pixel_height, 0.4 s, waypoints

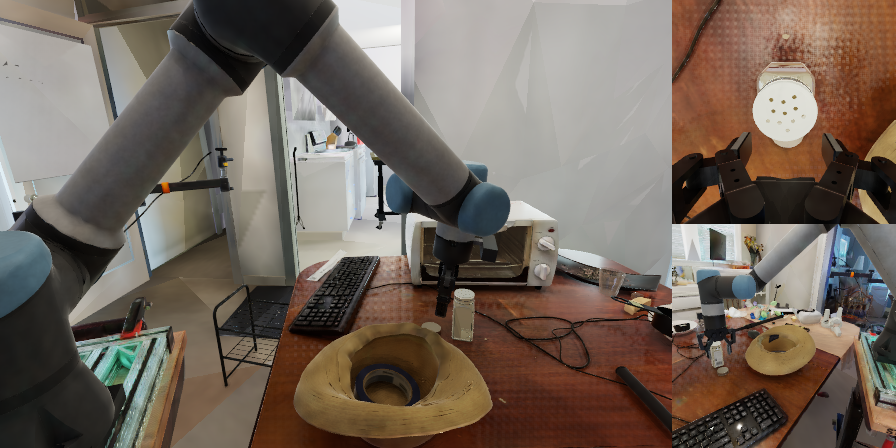R 211 379 661, -12 99 4, -35 0 -94, 64. Camera 455, -1 28 96, 100 5 0

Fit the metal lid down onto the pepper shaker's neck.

R438302077498500494501
